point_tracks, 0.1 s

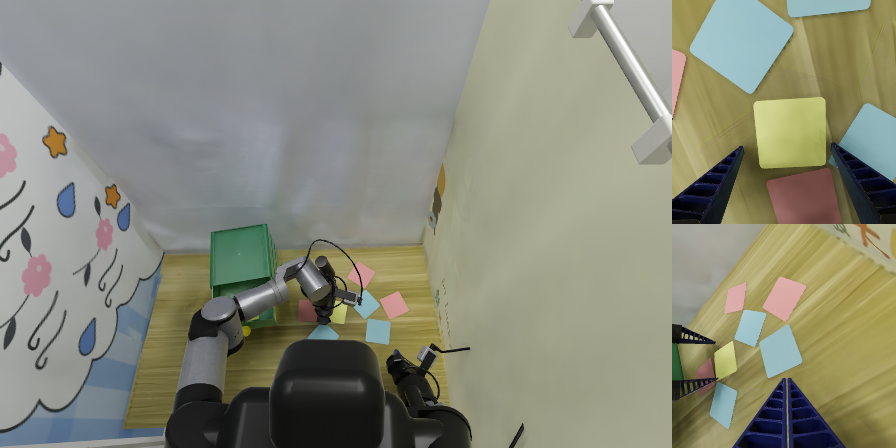R 185 387 1112, -6 -33 94, 77 59 25, 4. L -12 286 1255, 27 50 82, -20 86 -46, 89. Camera 1266, -2 -48 -88
0: (406.7, 380.7, 0.999)
1: (394.3, 349.9, 1.109)
2: (400.0, 353.9, 1.115)
10: (322.0, 295.7, 1.157)
11: (329.3, 323.4, 1.230)
12: (335.8, 292.6, 1.280)

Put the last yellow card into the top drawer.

0: (406.8, 380.7, 0.999)
1: (394.3, 349.9, 1.109)
2: (400.0, 353.8, 1.115)
10: (322.5, 296.0, 1.157)
11: (329.8, 323.6, 1.231)
12: (336.3, 292.7, 1.281)
